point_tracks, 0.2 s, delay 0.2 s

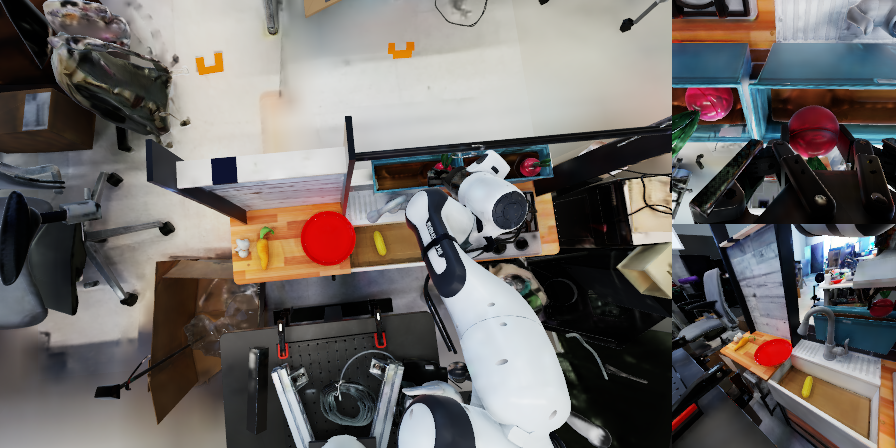R 303 -150 860, -3 -38 93, -100 9 1, 50. Camera 1143, 0 -9 -100
0: (460.7, 181.7, 0.749)
1: (455.8, 169.9, 0.860)
2: (431.0, 172.2, 0.861)

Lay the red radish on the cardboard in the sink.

0: (460.0, 211.8, 0.739)
1: (447.1, 200.5, 0.854)
2: (436.5, 201.5, 0.854)
